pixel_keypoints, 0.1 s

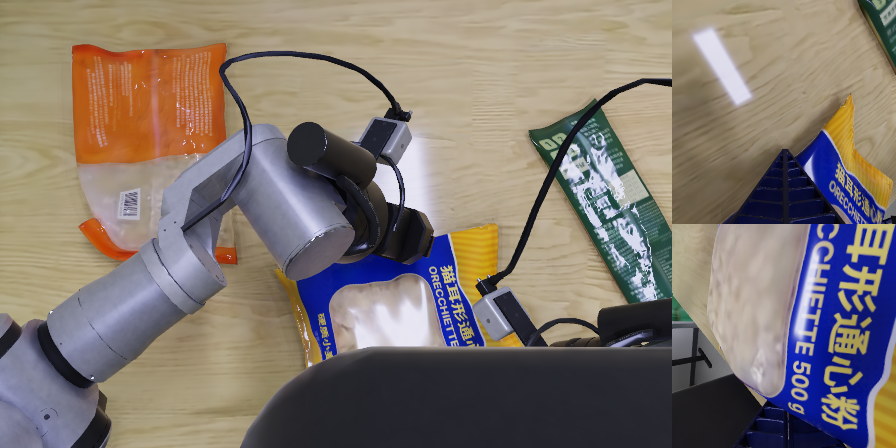R 111 190 828, -68 16 72, 69 -21 70, 3. L 82 17 860, 47 10 88, 84 24 -48, 1. Camera 870, 0 -20 -98

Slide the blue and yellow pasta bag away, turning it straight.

R690714500593715507604706502 L513496503570510503550501505
